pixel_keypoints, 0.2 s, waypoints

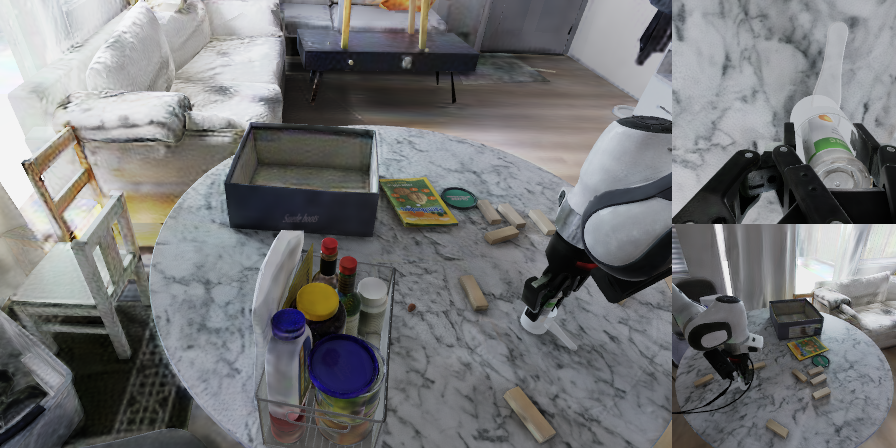R 351 145 726, -6 77 63, -88 25 -39, 46. Camera 596, 6 -77 -63

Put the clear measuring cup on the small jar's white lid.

R740512446714591442704600462
